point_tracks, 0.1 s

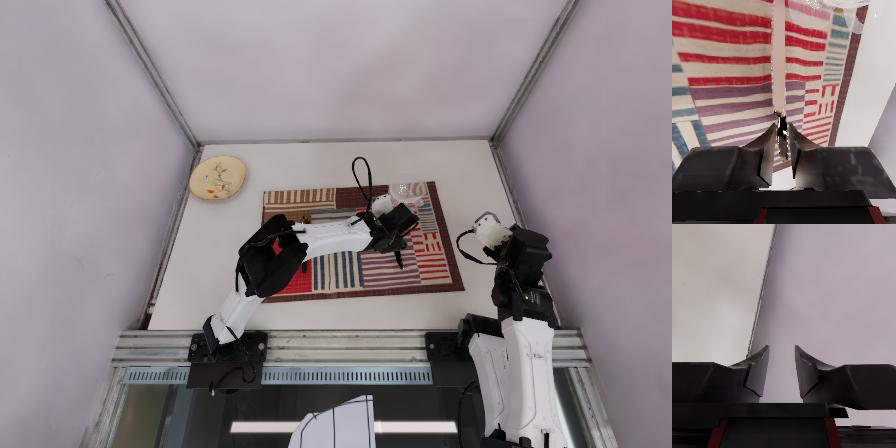R 459 60 721, 52 -40 76, 45 -63 -64, 38. L 175 59 903, 32 -2 95, 91 -25 -32, 16. Camera 860, -3 -50 -86
0: (527.6, 276.2, 0.630)
1: (519.7, 256.3, 0.739)
2: (540.5, 242.3, 0.702)
10: (388.7, 248.0, 0.789)
11: (400.9, 242.5, 0.897)
12: (389.1, 245.3, 0.908)

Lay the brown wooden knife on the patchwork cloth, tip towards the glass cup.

0: (527.4, 276.1, 0.630)
1: (519.6, 256.2, 0.739)
2: (540.2, 242.2, 0.703)
10: (390.2, 249.6, 0.804)
11: (400.6, 245.7, 0.913)
12: (394.2, 247.2, 0.920)
